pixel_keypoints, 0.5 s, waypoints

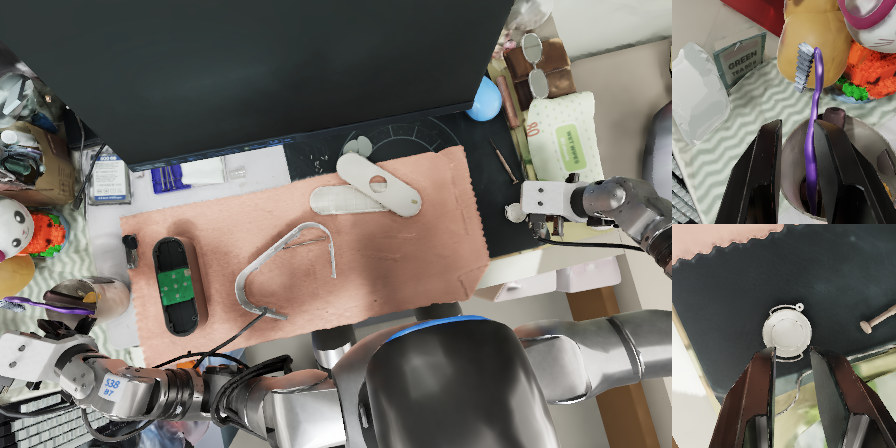R 351 -27 688, -25 6 97, 8 -99 8, 18. L -436 155 566, -83 -28 48, 40 -90 18, 17. Camera 743, 0 -8 -100

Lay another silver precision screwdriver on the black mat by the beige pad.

R755465494694489495695463494 L247712500213637501198677499
